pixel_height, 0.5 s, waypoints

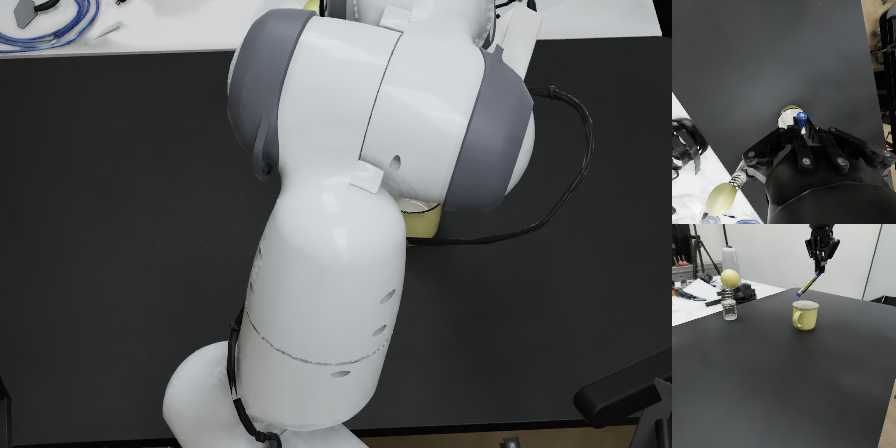R 145 1037 944, 11 99 -3, -34 1 -94, 17. Camera 1241, 0 79 61, 100 0 0

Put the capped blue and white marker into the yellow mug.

R447158164489499471483
